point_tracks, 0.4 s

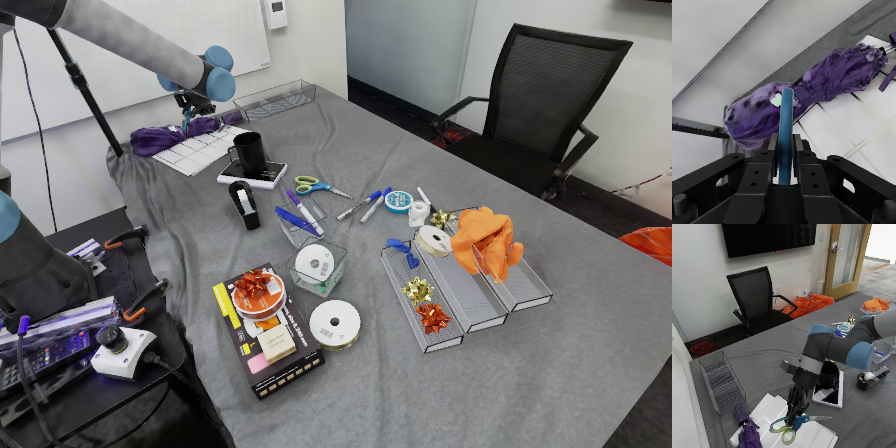R -489 -372 1151, -61 26 75, 79 22 57, 12. Camera 624, -6 -73 -68
0: (200.6, 93.0, 1.061)
1: (184.2, 110.5, 1.142)
2: (194.2, 114.4, 1.160)

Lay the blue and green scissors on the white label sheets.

0: (203.0, 111.9, 1.104)
1: (184.3, 122.9, 1.179)
2: (190.1, 124.8, 1.193)
